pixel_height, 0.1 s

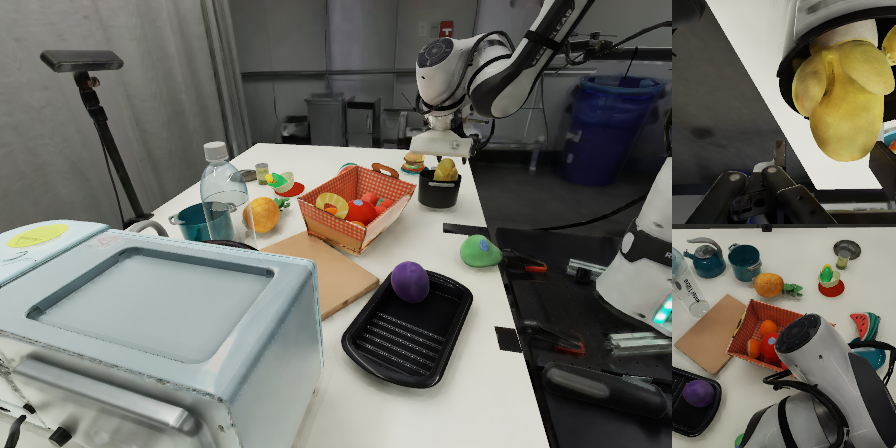R 310 309 879, 36 80 48, -86 8 51, 62. Camera 434, -1 50 87, 100 3 0

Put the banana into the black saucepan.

R452159127500500500503
